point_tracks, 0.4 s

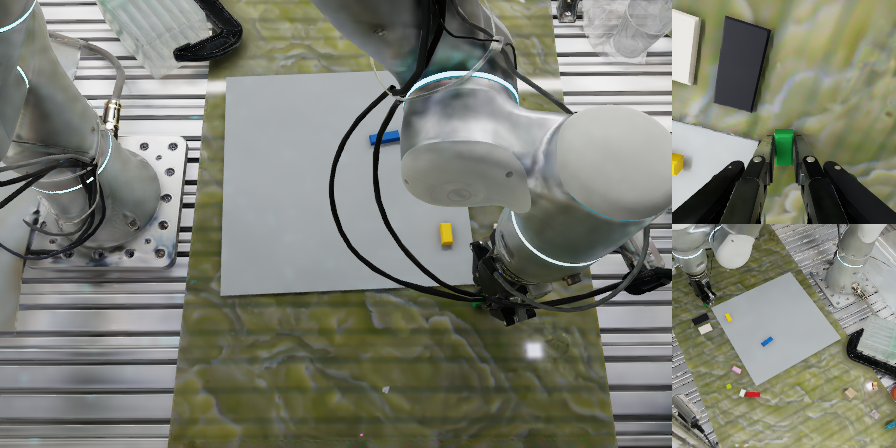R 216 104 828, 1 36 93, 32 88 -34, 15. Camera 827, -1 -36 -93
0: (508.3, 272.8, 0.716)
1: (480.8, 285.1, 0.834)
2: (490.6, 307.3, 0.822)

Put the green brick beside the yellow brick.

0: (510.5, 269.3, 0.703)
1: (484.4, 287.0, 0.819)
2: (490.2, 300.0, 0.812)
